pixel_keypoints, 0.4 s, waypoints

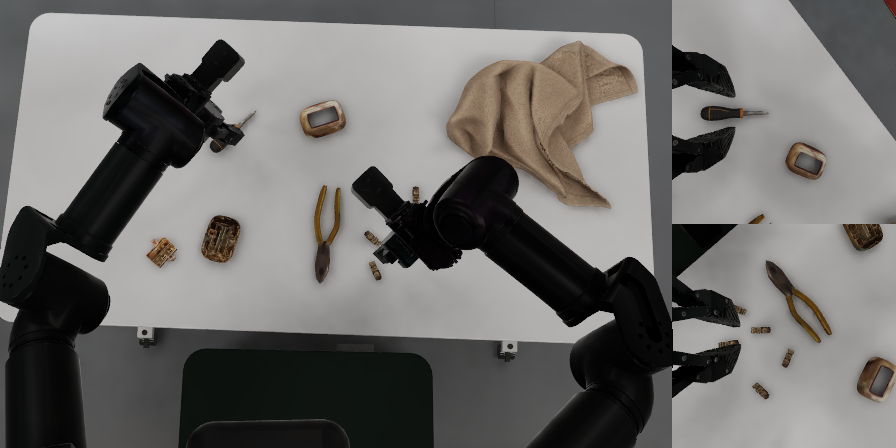R 98 32 1248, -14 6 99, 71 -69 14, 25. L -197 -183 1291, 23 -4 97, 70 70 -14, 43. Camera 1291, 0 -20 -98

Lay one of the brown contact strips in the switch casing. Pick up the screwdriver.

R561514511539532510553509510 L367340503406366503384334502
